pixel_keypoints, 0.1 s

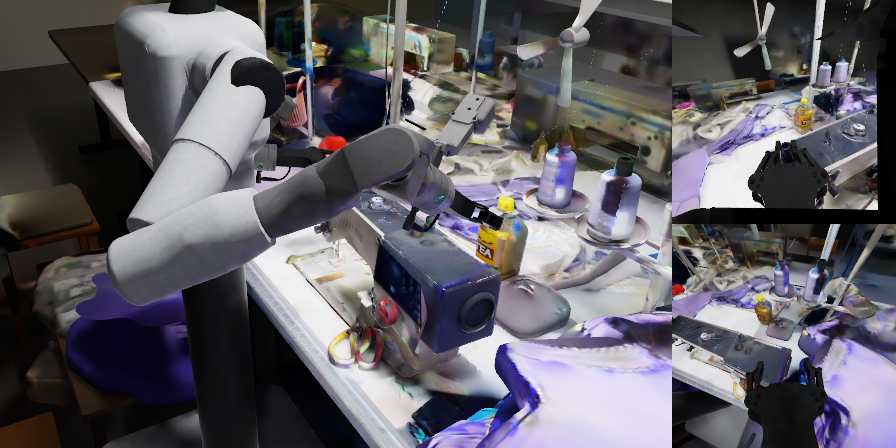R 198 -13 955, 50 22 84, 78 31 -54, 72. L 11 -136 1382, 99 4 13, 10 48 -87, 19. Camera 795, 0 -88 -48

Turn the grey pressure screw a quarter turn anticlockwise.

L449403499506416491503399506
